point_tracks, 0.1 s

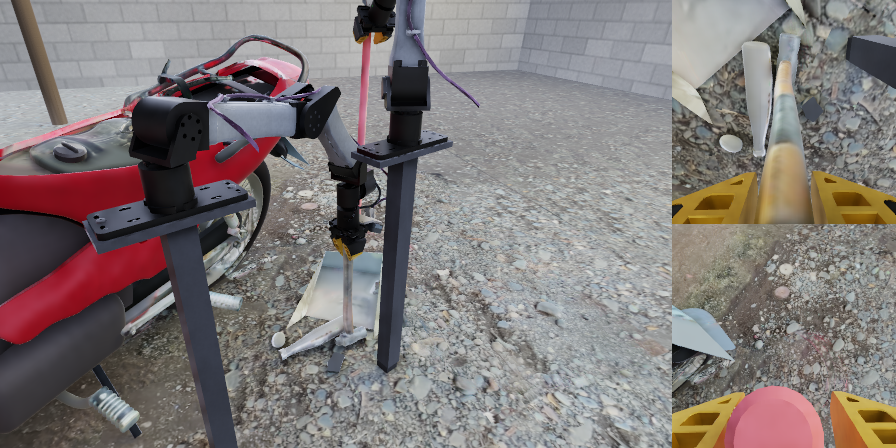R 89 -517 1131, -24 29 93, 95 -13 29, 39. L 33 78 1057, 2 91 42, 60 32 -73, 22. Camera 853, 0 -88 -47
0: (383.0, 5.4, 1.019)
1: (358.1, 39.3, 1.122)
2: (377.6, 39.3, 1.139)
10: (348.1, 211.6, 1.007)
11: (353.6, 256.9, 1.041)
12: (343.5, 250.9, 1.072)

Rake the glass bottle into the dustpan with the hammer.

0: (382.0, 5.9, 1.020)
1: (359.7, 39.7, 1.125)
2: (374.2, 39.7, 1.137)
10: (347.7, 212.0, 1.007)
11: (350.0, 255.6, 1.050)
12: (345.3, 252.6, 1.065)
